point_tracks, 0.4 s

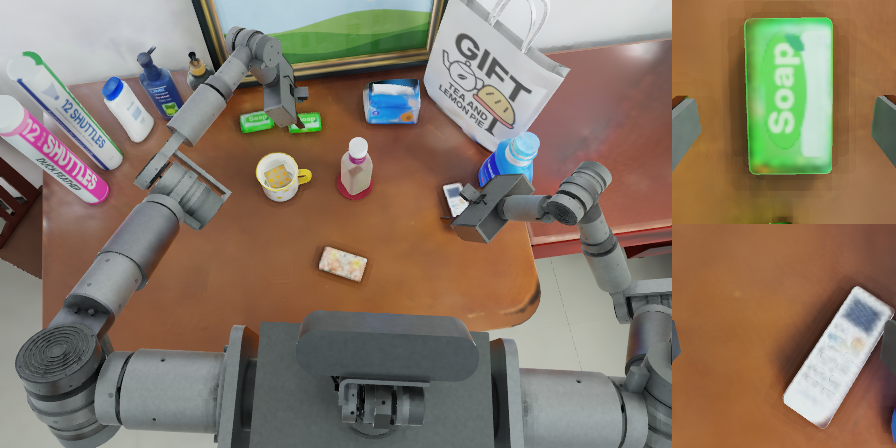R 267 -38 1123, -36 -5 93, 68 -69 23, 78. L -92 -280 1289, 34 27 90, 8 94 -32, 66. Camera 1196, 0 -32 -95
0: (493.9, 207.8, 1.012)
1: (444.0, 222.2, 1.112)
2: (472.2, 191.5, 1.135)
10: (278.3, 87.7, 1.181)
11: (300.5, 127.3, 1.276)
12: (298.4, 97.2, 1.303)

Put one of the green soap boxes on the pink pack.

0: (493.8, 207.7, 1.012)
1: (444.0, 222.2, 1.112)
2: (472.2, 191.5, 1.135)
10: (281.3, 94.7, 1.204)
11: (303.4, 132.7, 1.298)
12: (300.3, 103.1, 1.326)
